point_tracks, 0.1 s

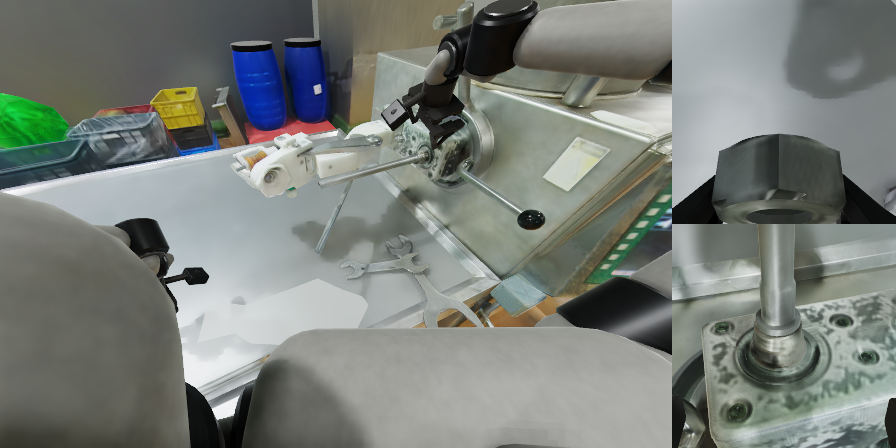R 212 -219 505, 17 36 92, -37 -84 39, 89. L -404 221 478, -23 85 47, 76 46 -46, 46. Base. Camera 566, 0 -70 -72
0: (439.7, 82.8, 0.395)
1: (438.2, 147.8, 0.483)
2: (413.6, 116.8, 0.526)
10: (146.0, 283.9, 0.421)
11: (161.9, 332.3, 0.463)
12: (150.9, 312.7, 0.493)
base: (0.000, 0.000, 0.000)

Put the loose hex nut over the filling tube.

0: (439.5, 82.8, 0.395)
1: (438.1, 147.8, 0.484)
2: (413.4, 116.9, 0.526)
10: (140.4, 285.3, 0.395)
11: (160.8, 323.2, 0.460)
12: (158.1, 316.4, 0.470)
